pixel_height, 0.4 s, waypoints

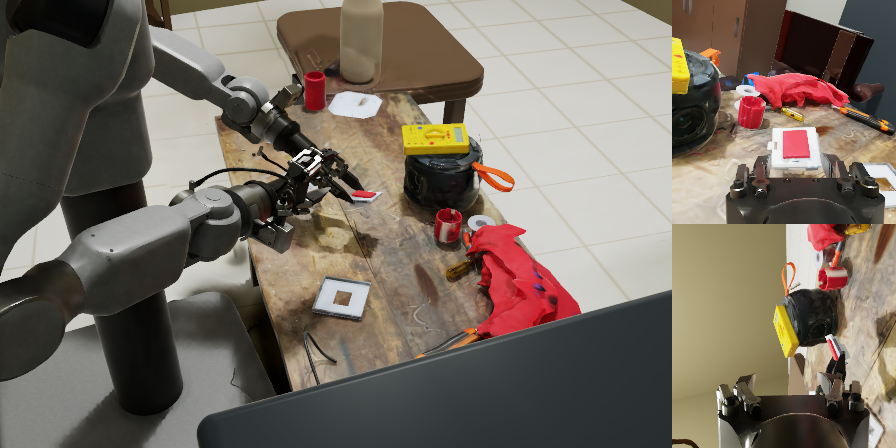R -6 702 1035, 60 20 78, -23 97 -8, 73. L 41 823 1128, 75 41 -52, -44 -27 -86, 54. Camera 908, 0 62 78, 100 0 0

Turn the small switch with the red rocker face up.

R332171206500500500501 L357211048527514510459
